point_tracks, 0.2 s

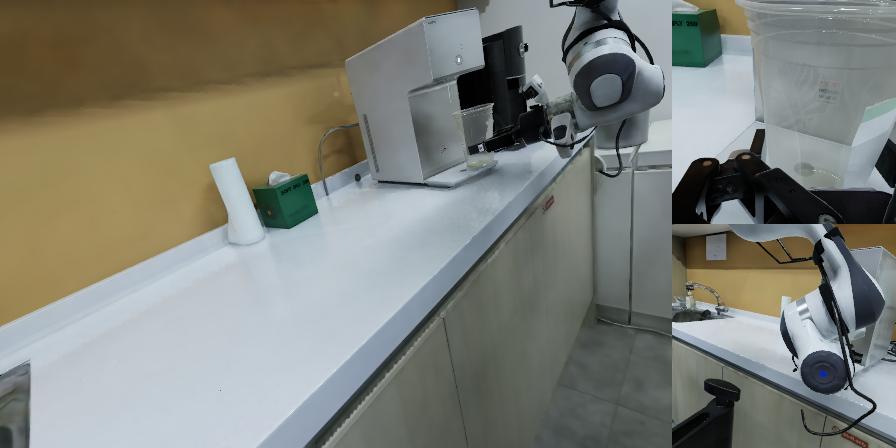R 346 -193 837, -74 19 64, 54 -40 74, 74. Camera 254, -26 -91 -31
0: (526.6, 129.1, 0.759)
1: (469.0, 151.6, 0.802)
2: (477.9, 143.0, 0.872)

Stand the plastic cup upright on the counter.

0: (547.8, 117.4, 0.716)
1: (485.7, 140.9, 0.756)
2: (492.9, 132.7, 0.827)
